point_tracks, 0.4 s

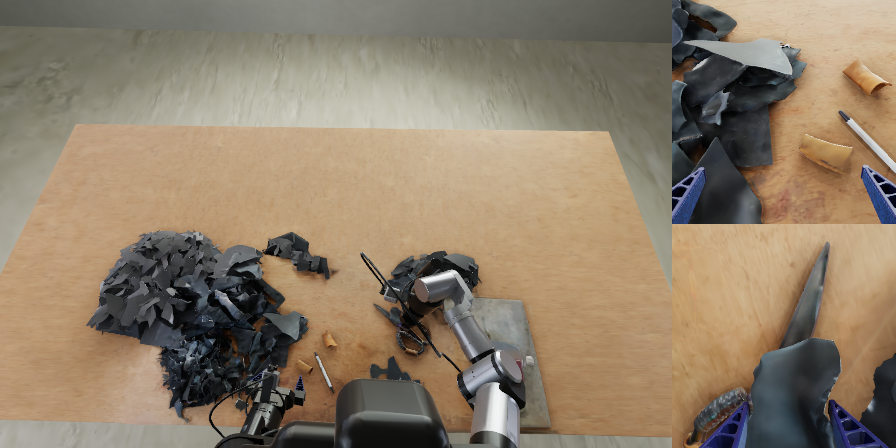R 221 315 1297, -29 50 82, 37 -73 58, 52. L -159 449 1157, 16 -37 91, 98 14 -11, 103. Camera 1333, 0 -49 -87
0: (418.6, 306.4, 1.199)
1: (398.9, 327.4, 1.276)
2: (404.8, 308.8, 1.318)
10: (270.2, 406.7, 1.048)
11: (302.9, 378.2, 1.150)
12: (262.9, 370.5, 1.164)

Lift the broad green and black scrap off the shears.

0: (420.6, 304.6, 1.173)
1: (402.2, 320.5, 1.263)
2: (404.7, 312.2, 1.280)
10: (270.2, 405.8, 1.047)
11: (302.9, 377.5, 1.150)
12: (263.2, 369.7, 1.164)
